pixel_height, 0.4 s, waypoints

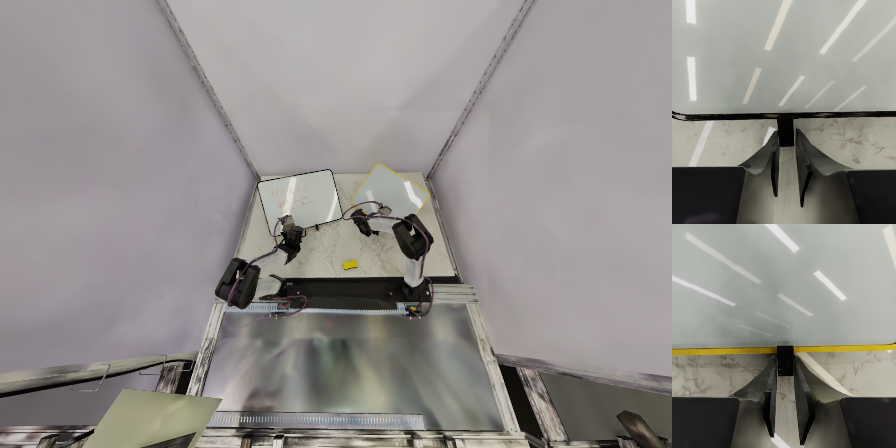R 220 924 514, 62 57 53, 69 -8 -72, 13. L -261 906 454, -32 53 78, 94 5 35, 14. Camera 949, -2 86 50, 100 2 0

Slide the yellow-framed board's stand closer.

R378222033508504501487 L294237033499511495486
